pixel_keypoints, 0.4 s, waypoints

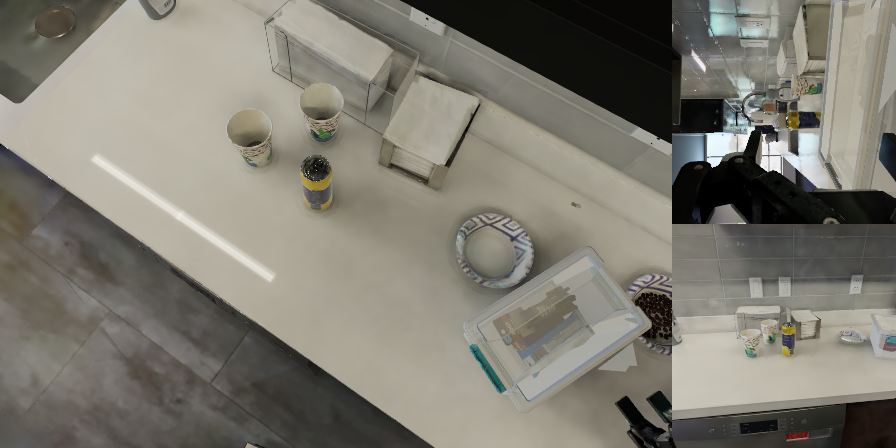R 435 250 725, -50 -79 36, 3 40 92, 88. Camera 959, 1 -33 -94

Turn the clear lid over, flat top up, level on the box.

R855870499817755496777764502
